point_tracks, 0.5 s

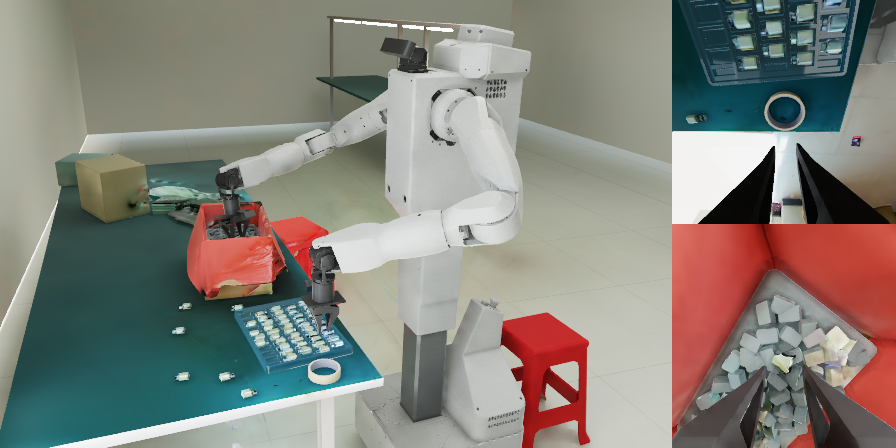R -349 50 2136, 15 97 19, -70 24 -67, 44. L -34 278 1605, 0 94 34, 94 -11 33, 23. Camera 951, 0 -94 -34
0: (231.4, 205.1, 2.113)
1: (244.7, 235.9, 2.157)
2: (230.1, 240.5, 2.114)
10: (323.2, 287.7, 1.565)
11: (331.0, 327.1, 1.612)
12: (315.6, 329.9, 1.598)

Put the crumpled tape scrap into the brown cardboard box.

0: (230.7, 191.8, 2.095)
1: (244.3, 223.0, 2.141)
2: (229.2, 227.5, 2.097)
10: (323.1, 287.7, 1.565)
11: (331.2, 327.1, 1.613)
12: (315.4, 329.9, 1.598)
